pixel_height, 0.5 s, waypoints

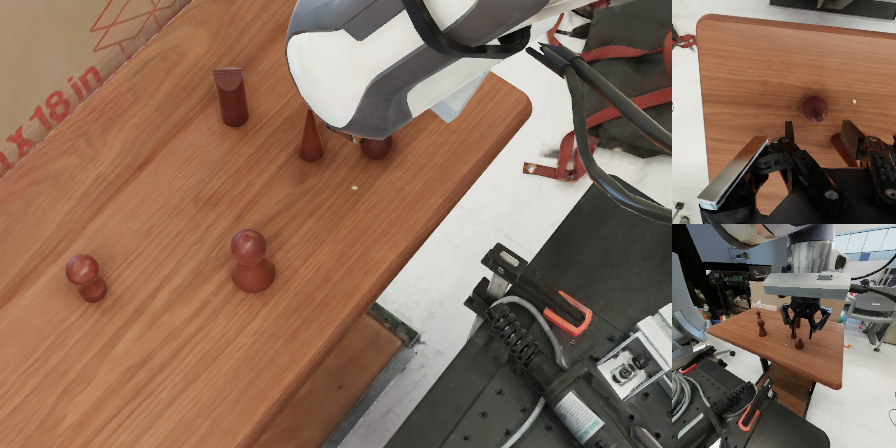R 33 776 487, -1 100 2, -53 1 -85, 53. Camera 831, 0 90 43, 100 0 0

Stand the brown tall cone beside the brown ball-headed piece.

R311094102498518499494
